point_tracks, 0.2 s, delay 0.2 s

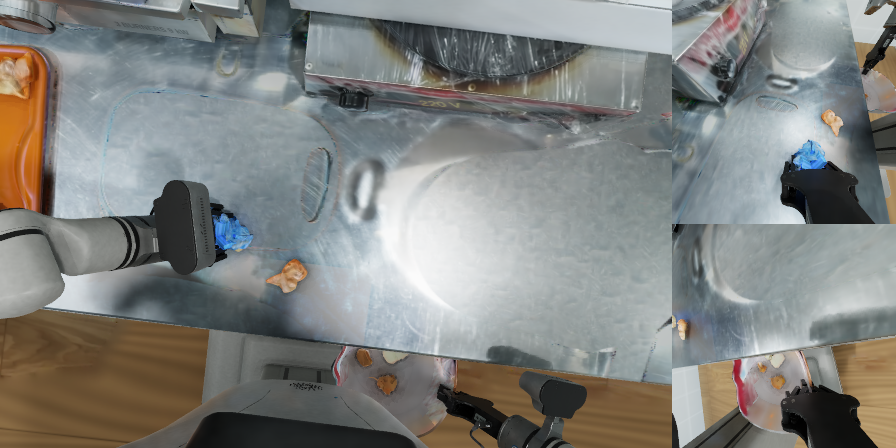R 181 276 883, -50 -17 85, 81 25 53, 4. L -161 10 775, 37 -5 93, 7 100 3, 37. Camera 808, 4 2 -100
0: (501.6, 427.3, 0.781)
1: (440.7, 391.1, 0.877)
2: (451.0, 392.3, 0.890)
10: (169.1, 237.5, 0.664)
11: (225.7, 250.7, 0.776)
12: (222.6, 211.5, 0.774)

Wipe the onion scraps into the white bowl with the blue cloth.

0: (501.7, 427.3, 0.781)
1: (441.7, 391.1, 0.878)
2: (450.2, 392.1, 0.888)
10: (219.5, 230.7, 0.668)
11: (266.7, 237.4, 0.779)
12: (267.8, 223.7, 0.779)
